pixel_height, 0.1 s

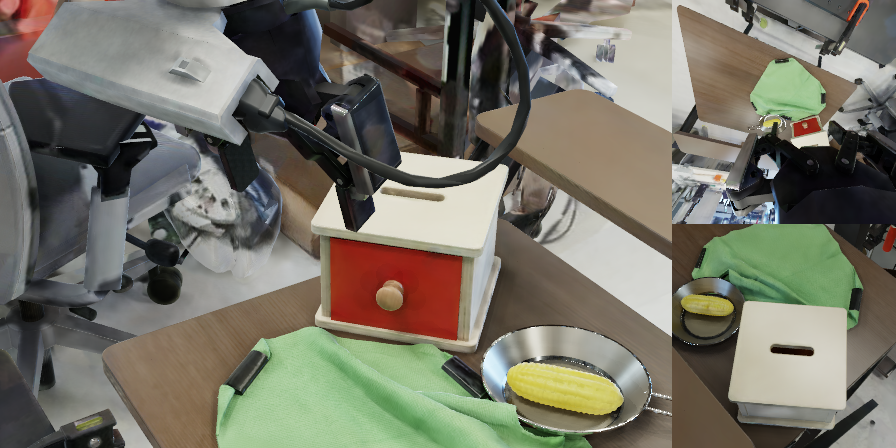R -22 341 582, 19 96 19, -80 4 60, 88. Camera 592, 0 52 85, 100 0 0

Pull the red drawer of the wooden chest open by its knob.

R336209227504491499500
